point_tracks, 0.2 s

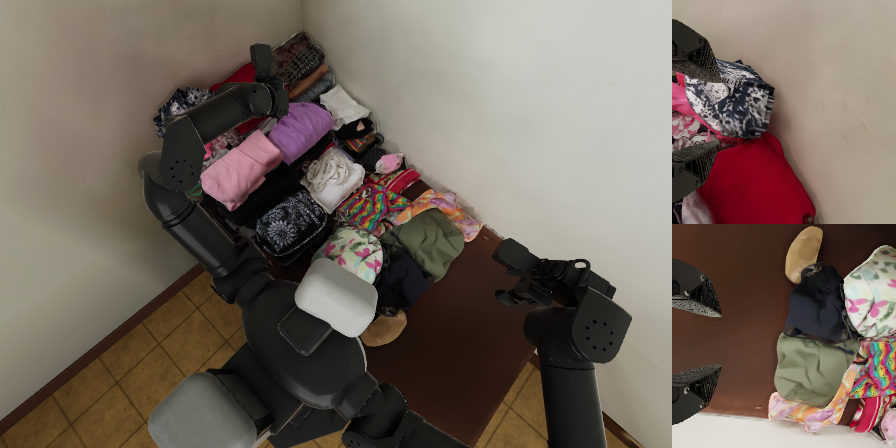R 417 146 813, -2 15 99, 56 -82 14, 49. L -325 -392 1003, -68 -30 67, 73 -23 64, 60. Camera 1250, 0 -41 -91
0: (533.2, 283.8, 0.695)
1: (496.7, 294.2, 0.808)
2: (510.3, 271.0, 0.818)
10: (250.0, 98.0, 0.923)
11: (242.2, 96.8, 1.029)
12: (217.8, 96.2, 0.978)

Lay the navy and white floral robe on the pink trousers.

0: (533.3, 283.9, 0.695)
1: (496.7, 294.4, 0.808)
2: (510.4, 270.9, 0.818)
10: (239.5, 102.5, 0.875)
11: (239.4, 99.9, 0.987)
12: (213.7, 106.3, 0.953)
